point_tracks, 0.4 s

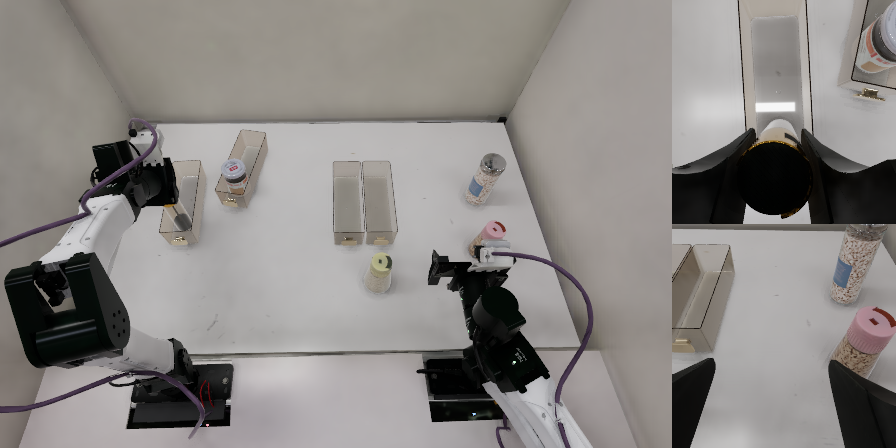R 260 61 794, -2 -81 58, 100 -1 2, 97. L -397 -77 872, -4 -30 95, 100 -4 3, 41. Camera 849, 1 -52 -85
0: (470.6, 305.6, 0.724)
1: (430.6, 252.9, 0.793)
2: (485.1, 252.5, 0.795)
10: (143.2, 203.8, 0.757)
11: (179.8, 190.8, 0.873)
12: (153.5, 191.7, 0.871)

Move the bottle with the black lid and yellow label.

0: (477.7, 300.2, 0.713)
1: (436.0, 250.9, 0.794)
2: (491.7, 249.4, 0.789)
10: (143.2, 203.5, 0.757)
11: (184.9, 190.4, 0.873)
12: (148.4, 191.6, 0.871)
